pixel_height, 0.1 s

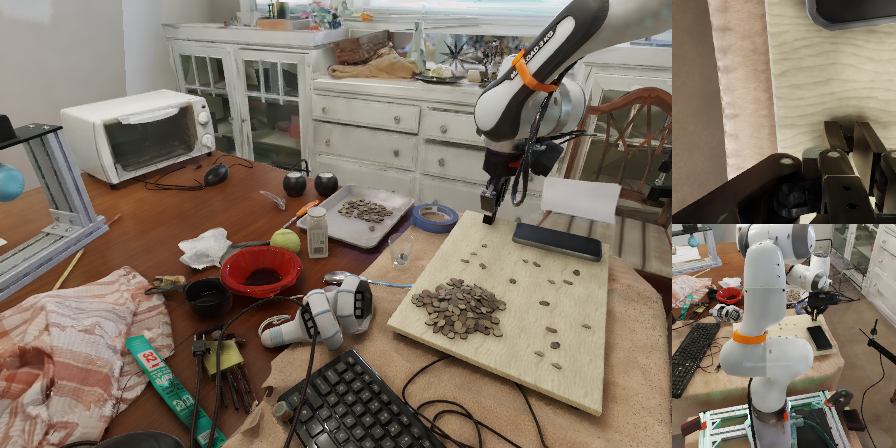R 350 449 786, 0 100 0, -60 0 -80, 13. Camera 501, 0 51 86, 100 0 0

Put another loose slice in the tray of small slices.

R489213065500500500488
